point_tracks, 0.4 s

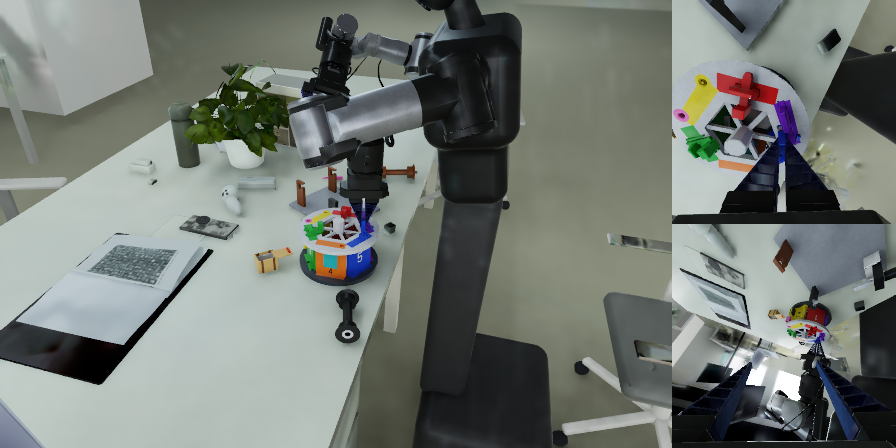R -36 -303 1457, -22 95 -20, 95 25 17, 95. L 70 -7 1317, 0 83 55, 100 0 0, 10. Camera 834, 0 -84 -54
0: (332.5, 80.9, 1.481)
1: (304.0, 112.6, 1.447)
2: (342.3, 124.2, 1.466)
10: (364.6, 180.5, 1.251)
11: (368.7, 221.3, 1.317)
12: (357.3, 221.2, 1.317)

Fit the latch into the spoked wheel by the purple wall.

0: (332.5, 81.0, 1.481)
1: (303.9, 112.6, 1.447)
2: (342.5, 124.2, 1.466)
10: (370.2, 181.5, 1.249)
11: (372.2, 222.9, 1.313)
12: (364.6, 221.7, 1.317)
